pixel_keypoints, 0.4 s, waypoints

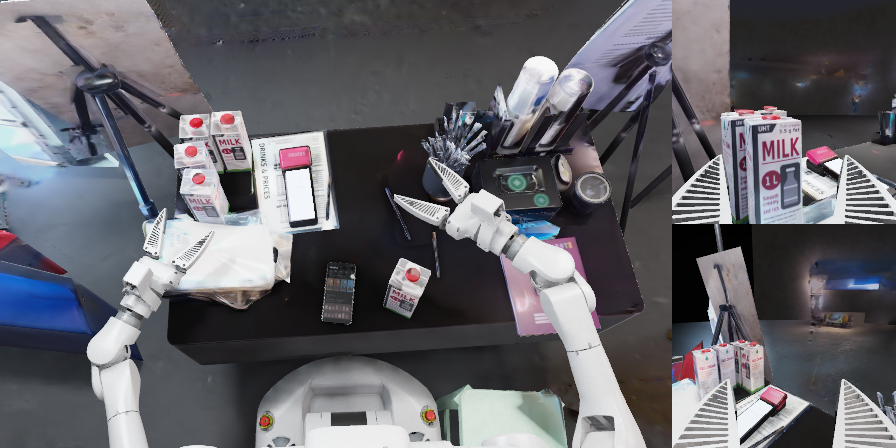R 175 -94 1172, -73 -55 40, 67 -68 29, 108. L -357 -1 1284, 42 -83 36, 91 38 -16, 118. Camera 1324, -1 -41 -91

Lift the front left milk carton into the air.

R624480500560466499598407501 L327557504379511505328477506
